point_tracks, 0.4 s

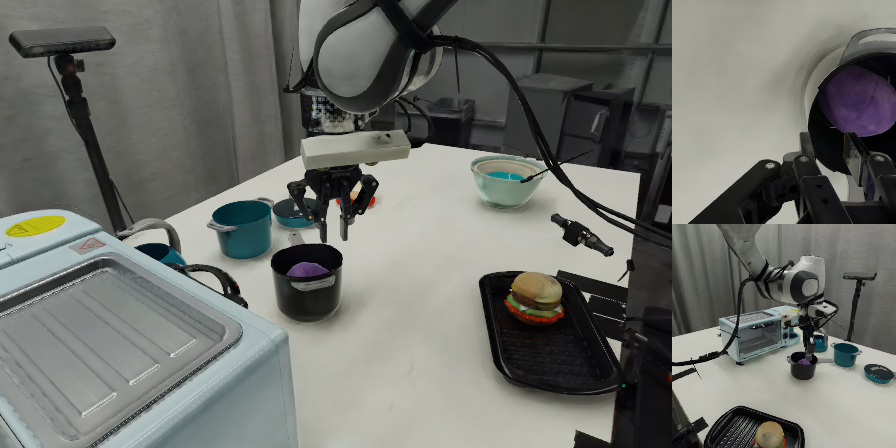R -3 14 690, 1 89 46, -97 12 -22, 28. Camera 445, -3 -89 -45
0: (333.1, 159.4, 0.634)
1: (348.7, 231.1, 0.695)
2: (318.8, 235.1, 0.684)

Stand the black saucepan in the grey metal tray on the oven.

0: (344.0, 156.2, 0.628)
1: (357.5, 229.9, 0.687)
2: (327.0, 233.3, 0.675)
